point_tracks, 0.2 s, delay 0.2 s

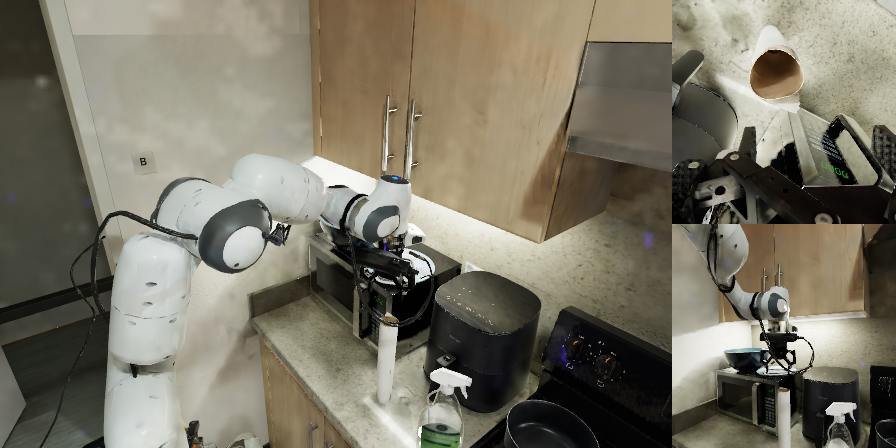R 134 194 1125, -1 88 48, -90 -21 37, 84. Camera 986, 0 -91 -42
0: (388.4, 258.7, 1.067)
1: (403.9, 300.9, 1.105)
2: (367.7, 290.4, 1.144)

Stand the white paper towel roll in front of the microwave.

0: (389.7, 267.2, 1.051)
1: (406.6, 309.9, 1.087)
2: (369.6, 300.4, 1.125)
